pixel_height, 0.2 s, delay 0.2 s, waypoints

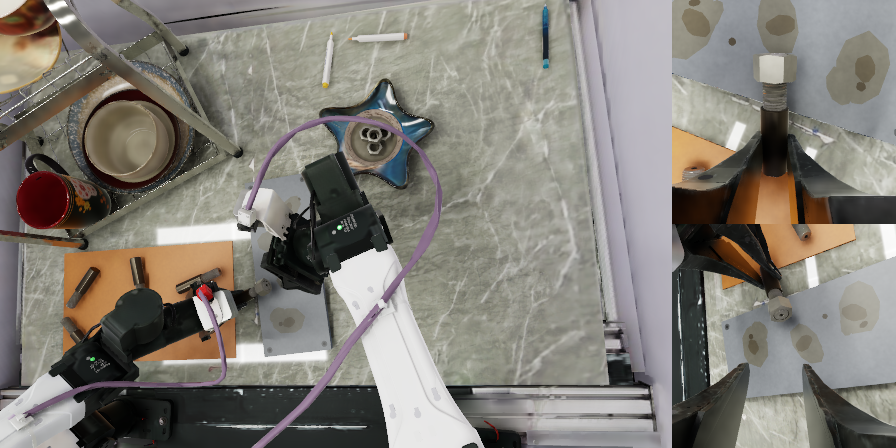R -163 586 -9, -82 54 -21, 7 45 89, 45. L -273 670 -65, 70 64 32, 43 -2 -90, 20. Camera 707, -14 98 10, 99 14 0

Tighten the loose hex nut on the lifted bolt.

R287269121501500500499 L247286069515513489480
